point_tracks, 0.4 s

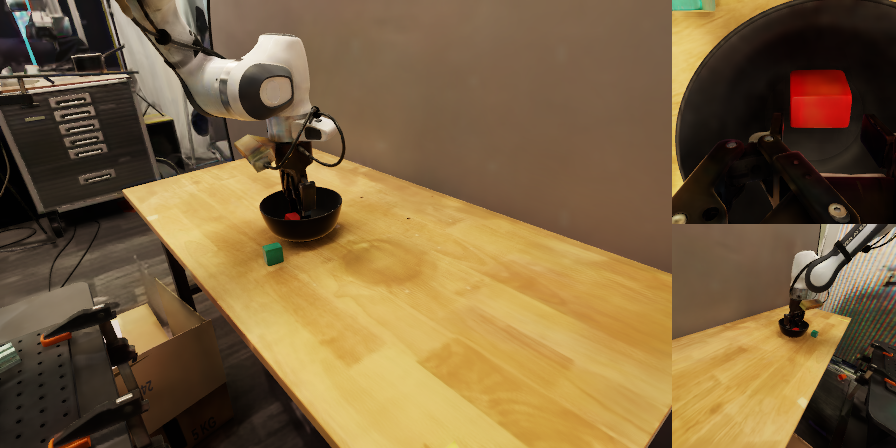R -76 -17 857, 6 89 46, -44 -39 81, 56. Camera 409, -5 -89 -46
0: (294.3, 161.3, 0.802)
1: (307.0, 222.9, 0.826)
2: (293.7, 209.4, 0.888)

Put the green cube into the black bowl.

0: (283.6, 110.8, 0.742)
1: (297.9, 178.2, 0.769)
2: (283.2, 168.2, 0.825)
